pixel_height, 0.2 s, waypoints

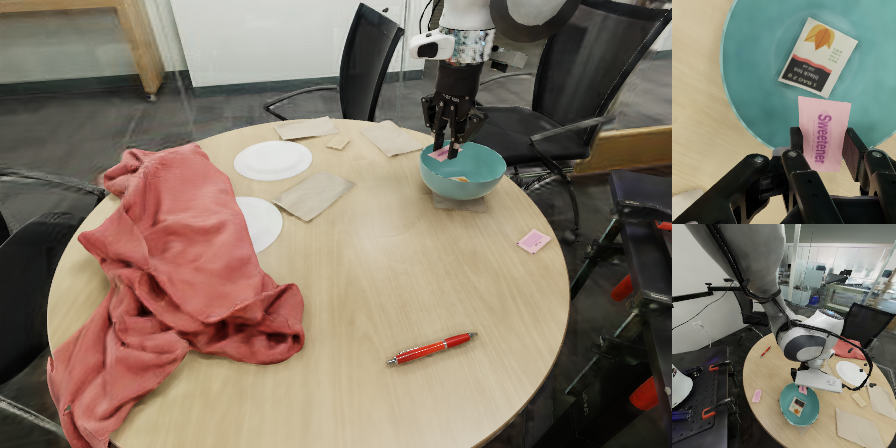R 211 350 634, 2 100 -1, 57 -2 -82, 34. Camera 459, -1 65 76, 100 1 0

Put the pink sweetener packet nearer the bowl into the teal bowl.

R458152092501498502466
